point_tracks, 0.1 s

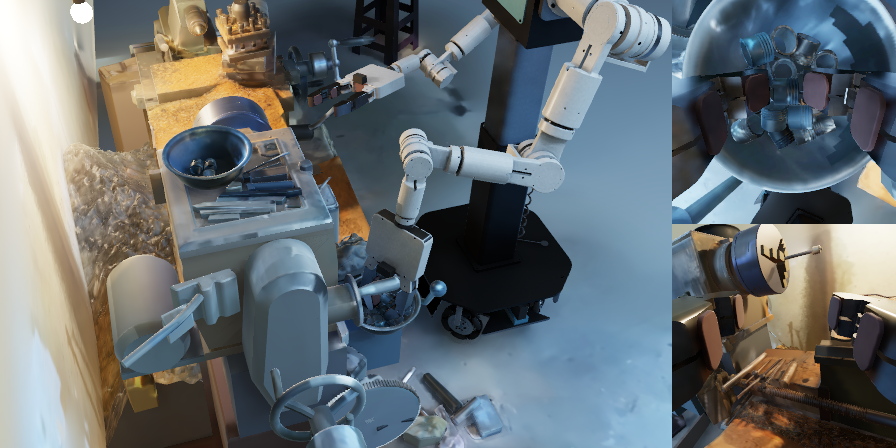R -35 -361 2438, -73 43 -52, -67 -32 67, 101. L 118 225 2072, -15 80 58, -75 -47 47, 25. Base. Head 0 35. Camera 2258, 0 -74 -67
0: (352.9, 91.8, 2.501)
1: (337.7, 109.9, 2.397)
2: (311.5, 101.0, 2.478)
10: (390.1, 275.6, 2.003)
11: (374.7, 306.5, 2.083)
12: (388.2, 315.7, 2.061)
base: (0.000, 0.000, 0.000)
head: (0.000, 0.612)

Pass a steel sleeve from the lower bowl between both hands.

0: (352.9, 91.8, 2.501)
1: (337.8, 110.0, 2.397)
2: (311.6, 101.1, 2.478)
10: (390.6, 275.3, 2.002)
11: (375.2, 306.3, 2.082)
12: (388.9, 315.6, 2.061)
head: (0.000, 0.609)
